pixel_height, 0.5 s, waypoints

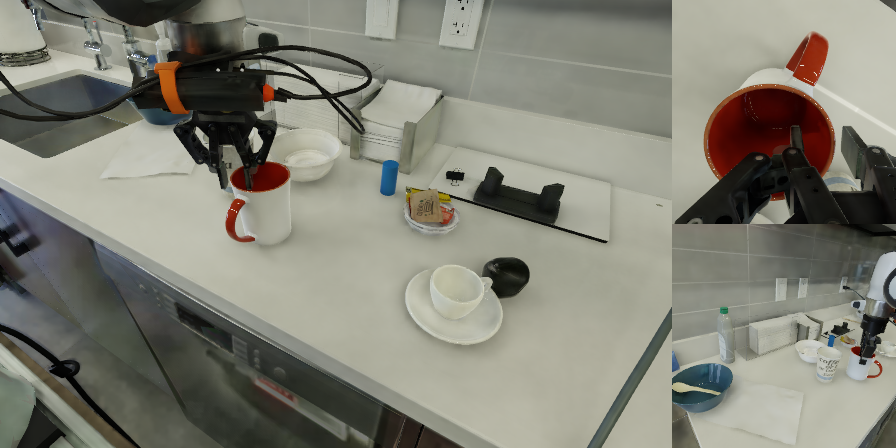R -148 299 470, 0 100 0, -100 0 1, 35. Camera 398, 0 63 77, 100 0 0

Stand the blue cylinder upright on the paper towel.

R246144153500505500501
